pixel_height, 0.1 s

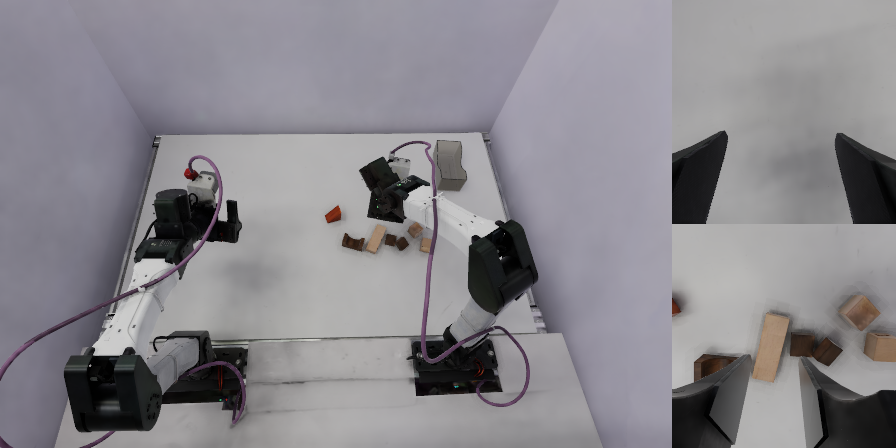R 156 834 526, 14 81 56, 98 -3 -20, 39. L -264 784 466, 22 57 79, 97 -8 -21, 91. Camera 952, 2 86 51, 100 -3 0

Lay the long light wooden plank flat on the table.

R384213088500514502499 L221221168
